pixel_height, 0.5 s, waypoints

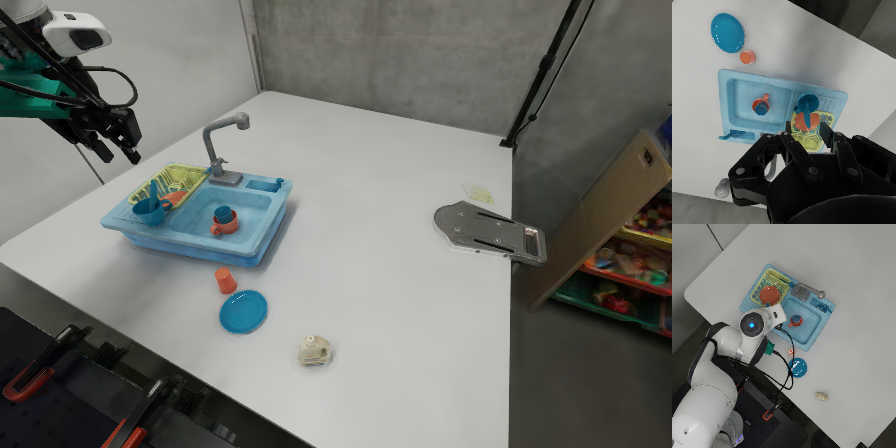R -384 276 443, 0 98 18, -100 -1 5, 48. Camera 563, 1 71 71, 100 -1 0

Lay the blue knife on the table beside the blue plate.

R147167221513497499492
